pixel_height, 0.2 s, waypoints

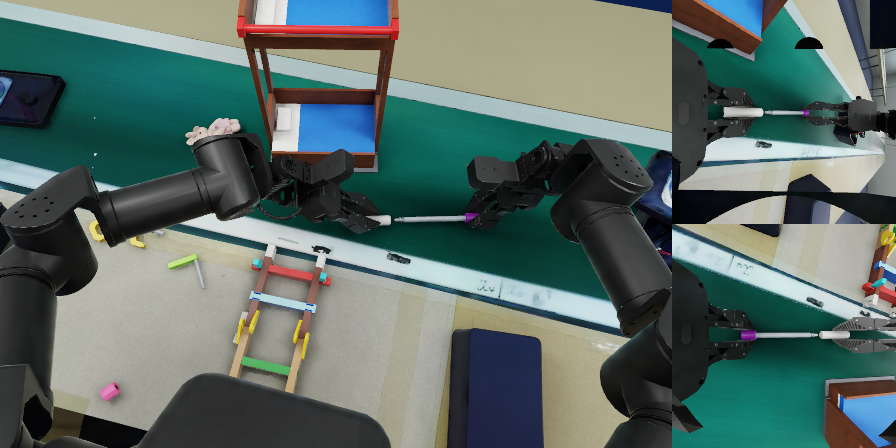R 290 861 386, -25 97 2, -3 -2 100, 20. L 73 858 380, 70 71 2, 3 0 -100, 19. Camera 881, 0 92 39, 100 0 0

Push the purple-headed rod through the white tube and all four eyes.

R476216022500500500480 L371218023500500500481
